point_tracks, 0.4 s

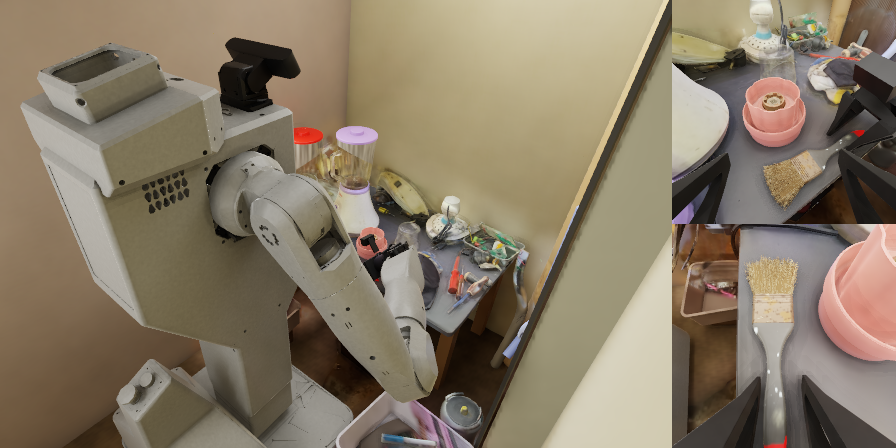R 108 154 1456, -42 28 86, 77 -38 51, 35. L 5 31 1463, 90 20 38, 21 55 -81, 89. Camera 964, 0 -83 -56
0: (386.5, 262.3, 1.353)
1: (361.8, 273.2, 1.442)
2: (373.8, 266.2, 1.470)
10: (304.7, 226.3, 1.418)
11: (341.2, 242.7, 1.419)
12: (334.2, 224.4, 1.507)

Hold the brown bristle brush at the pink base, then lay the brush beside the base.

0: (388.8, 259.9, 1.335)
1: (363.1, 271.3, 1.422)
2: (375.4, 264.2, 1.452)
10: (304.7, 226.3, 1.418)
11: (341.2, 242.7, 1.419)
12: (334.2, 224.3, 1.507)
